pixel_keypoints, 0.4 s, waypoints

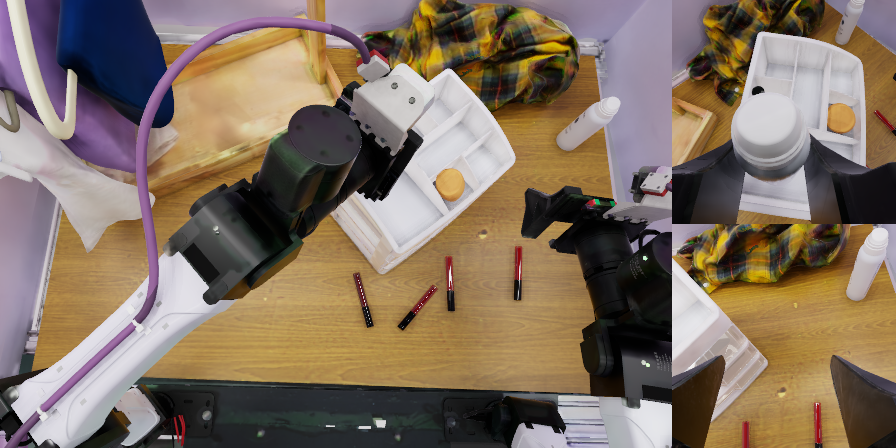R 323 -38 609, 4 -83 55, 99 12 10, 86. L 67 -105 522, 64 -58 50, 73 67 -16, 43. Camera 826, 1 -24 -97

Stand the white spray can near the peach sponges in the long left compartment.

R750573500691453500760467499 L489468592561408582533373577
